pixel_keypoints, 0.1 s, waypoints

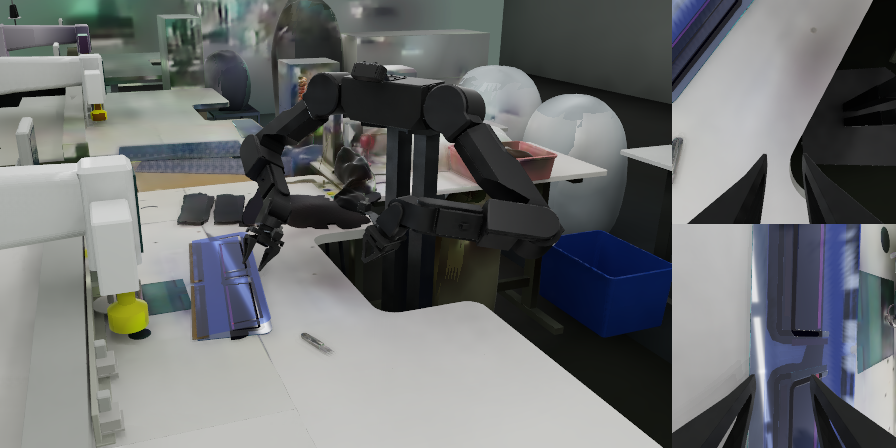R -232 111 1894, -38 90 -21, -82 -44 -38, 47. L 85 82 1703, -46 70 55, 65 -16 74, 30. Base. Camera 794, 0 -94 -34

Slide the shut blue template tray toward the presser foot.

R432503497426568498402552497 L557499500538547499528552502 B500500500
